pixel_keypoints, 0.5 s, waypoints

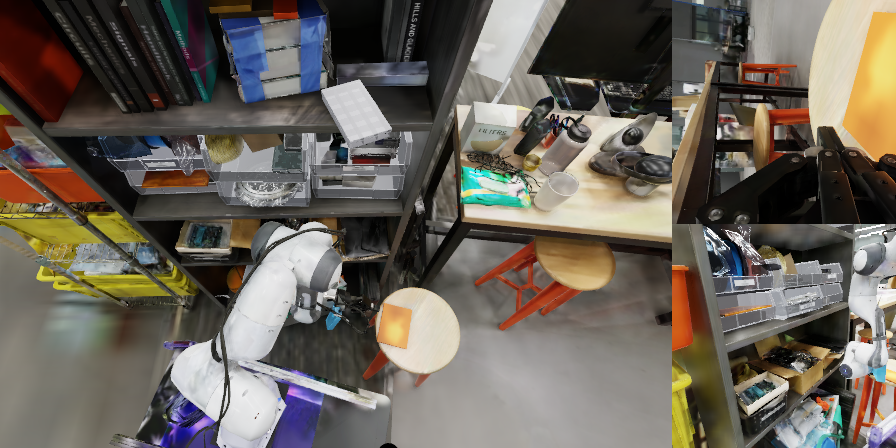R 150 315 1270, 96 26 12, -25 55 80, 0. Camera 1055, 0 -49 -87

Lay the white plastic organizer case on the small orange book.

R525582339556597373543610386
